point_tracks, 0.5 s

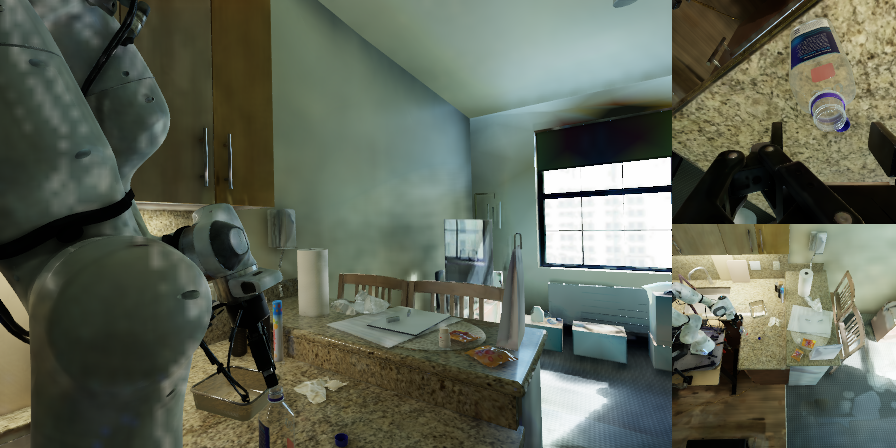R -127 297 638, 31 95 3, -25 5 97, 66. Camera 490, -2 -100 1
0: (251.5, 318.1, 0.635)
1: (272.4, 385.3, 0.597)
2: (269.9, 367.6, 0.680)

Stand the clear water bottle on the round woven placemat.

0: (254.1, 329.1, 0.638)
1: (274.7, 396.5, 0.603)
2: (271.5, 376.6, 0.686)
